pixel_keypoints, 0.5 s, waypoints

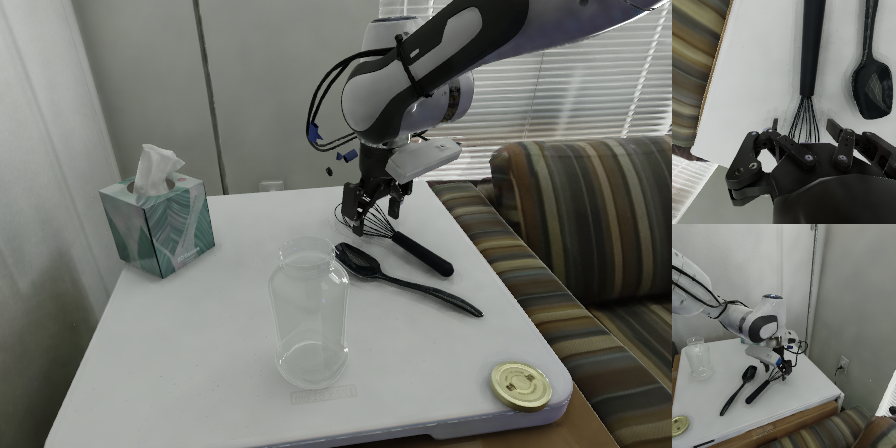R 72 2 805, -3 82 56, -77 35 -54, 84. Camera 432, -1 -86 -51

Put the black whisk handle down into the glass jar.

R545413502545497479531507525
